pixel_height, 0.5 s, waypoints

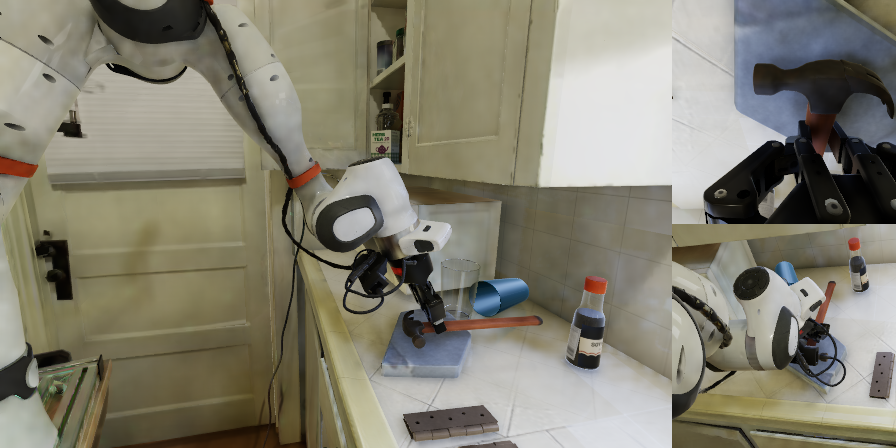R 194 313 593, 41 91 6, -11 -1 99, 23. Camera 366, 0 19 98, 100 0 0

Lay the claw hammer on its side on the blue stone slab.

R434324053500500501477
